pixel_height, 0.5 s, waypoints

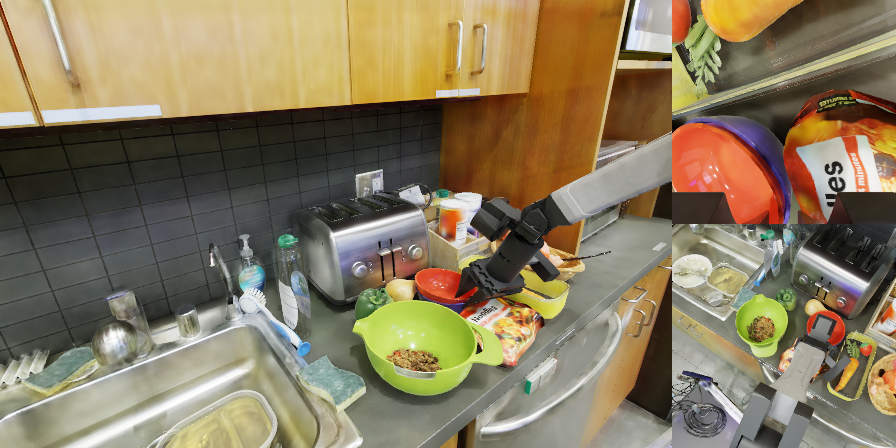R 246 410 603, -22 89 40, 26 45 -86, 25. Camera 469, -2 34 94, 100 7 0

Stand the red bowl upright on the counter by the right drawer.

R462299059501500500488
